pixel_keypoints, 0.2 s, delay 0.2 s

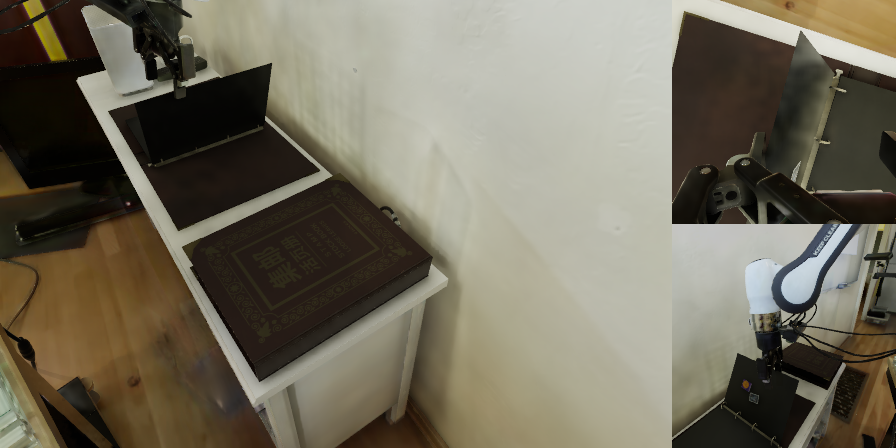R -323 -258 827, -17 75 64, -77 -51 39, 84. Camera 570, -3 -72 -69

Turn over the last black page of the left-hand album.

R325199505348312505316283503
